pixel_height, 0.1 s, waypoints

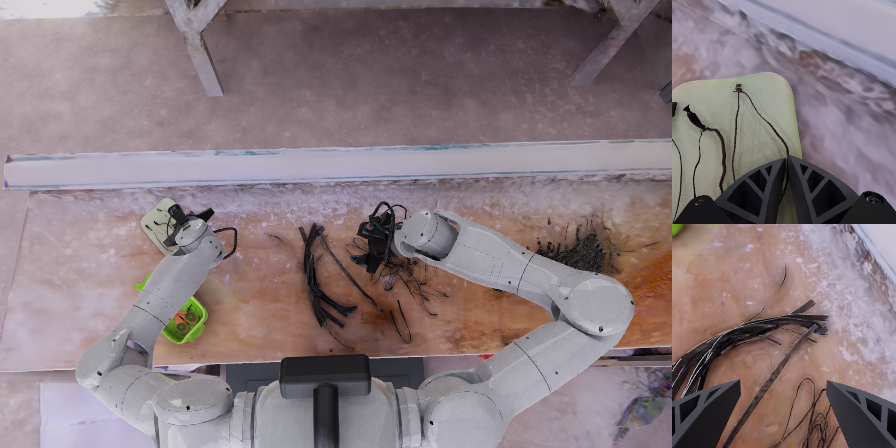R 69 1114 338, -56 81 16, 29 1 96, 59. L -408 1246 455, -42 74 52, 76 -2 65, 12. Camera 1271, 1 94 33, 100 -1 0

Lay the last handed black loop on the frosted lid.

R359246157500500500501 L182216059500500500514
